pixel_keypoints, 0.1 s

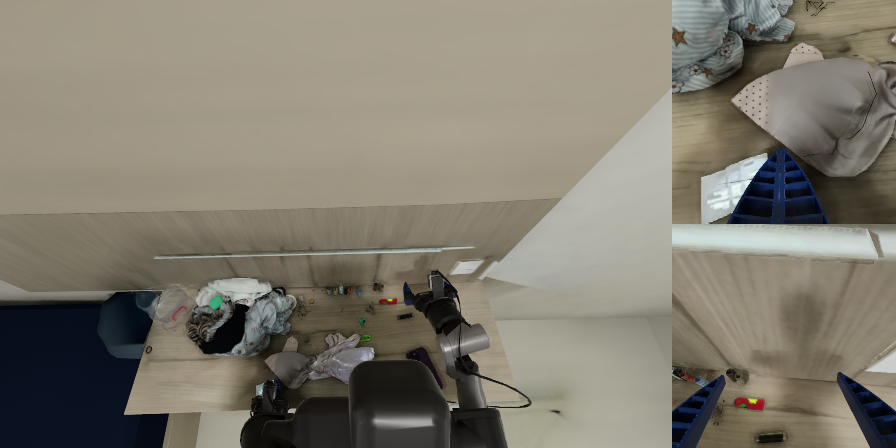R 288 199 1156, -12 -40 91, 99 -14 7, 102. L -210 568 1222, 6 -35 94, 100 5 -5, 0. Camera 1360, -2 -49 -87

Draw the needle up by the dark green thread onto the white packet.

L433783500443740500440739500
